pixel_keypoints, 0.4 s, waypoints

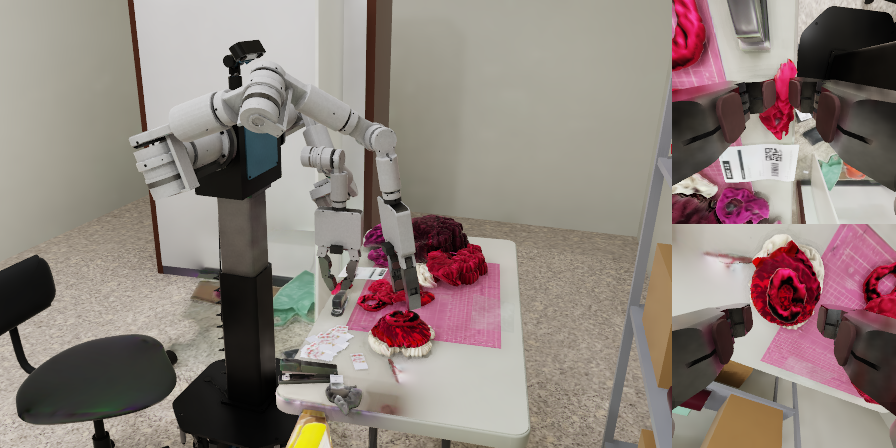R 194 200 1662, 17 92 37, -21 -33 92, 101. L 9 217 2021, 1 94 35, -96 -9 27, 27. Camera 900, 0 -94 -34

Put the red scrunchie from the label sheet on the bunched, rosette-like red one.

R564550500577622500563594500 L502547501496595501506598501
